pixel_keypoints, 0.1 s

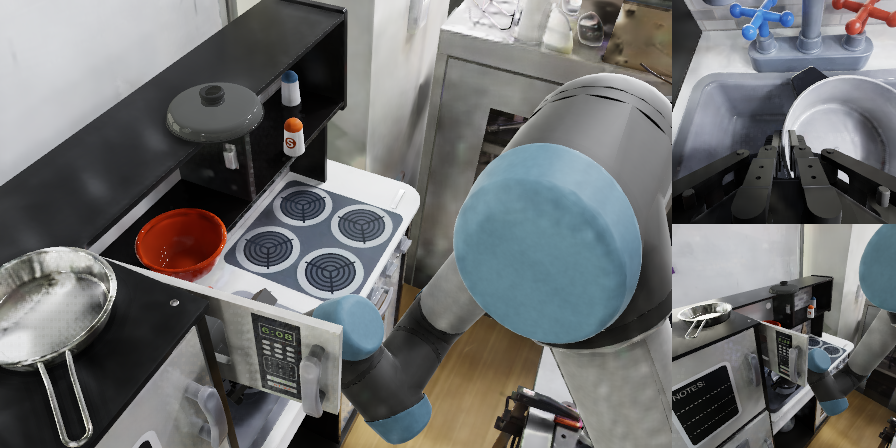R -158 225 869, -62 38 69, 41 -59 69, 7. Camera 772, 0 -72 -70

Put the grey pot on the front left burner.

R453641437413690453419673447
